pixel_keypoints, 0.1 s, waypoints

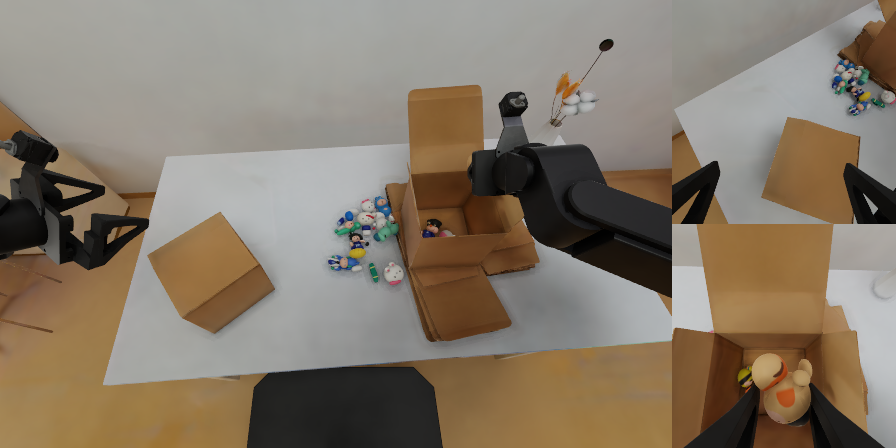R 253 -90 515, 2 -17 99, 100 -7 -4, 36. L -312 -23 425, 43 -23 87, 83 49 -28, 99. Base. Camera 672, 0 -50 -87

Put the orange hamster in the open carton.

R680423543628427535657423534 L164508501309506502258448501
